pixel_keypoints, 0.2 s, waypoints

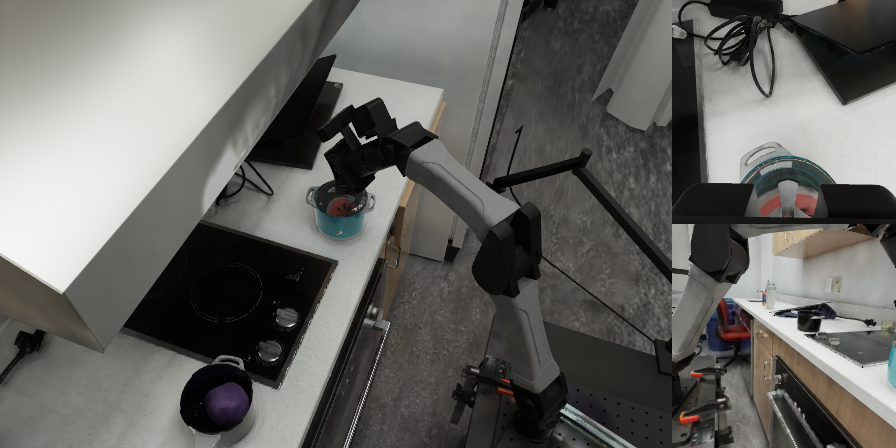R 12 -69 1098, -58 15 80, 60 -60 54, 9. Camera 883, 0 -66 -75

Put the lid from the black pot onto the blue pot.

R543431498500458495512441502
